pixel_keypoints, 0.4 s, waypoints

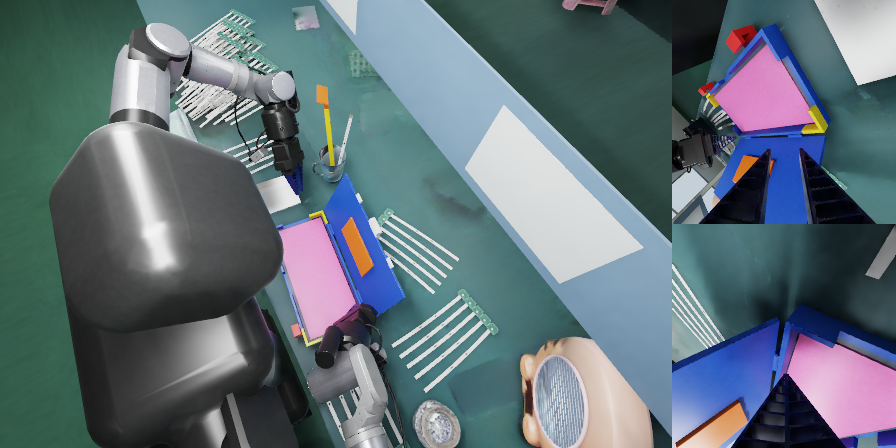R 53 224 894, 19 -14 97, -76 61 24, 0. L -110 -98 965, 15 89 44, 25 -47 85, 30. Camera 969, 0 -42 -91

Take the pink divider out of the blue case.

R513653500522621500517627500 L438402529454458514453464500
